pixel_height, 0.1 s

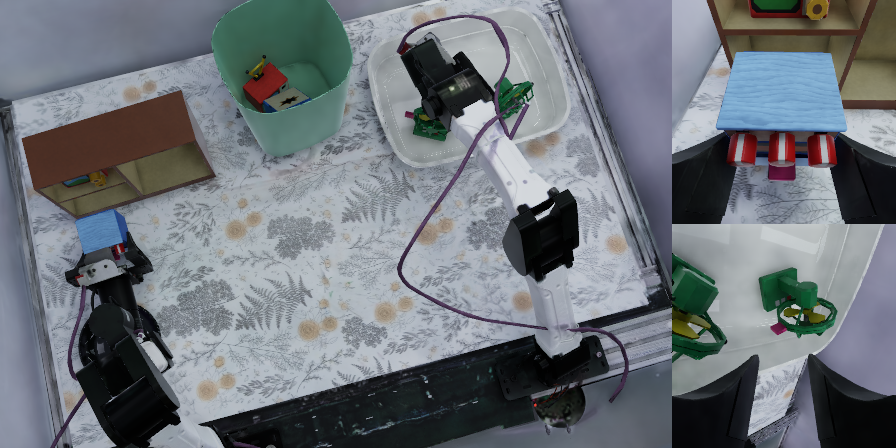R 254 1241 519, 37 79 49, 69 -59 43, 47. L -415 1305 271, -32 6 94, 95 0 32, 72. Camera 1387, 0 97 23, 100 0 0

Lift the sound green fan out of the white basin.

R486093143505496483501 L113245062495502495458
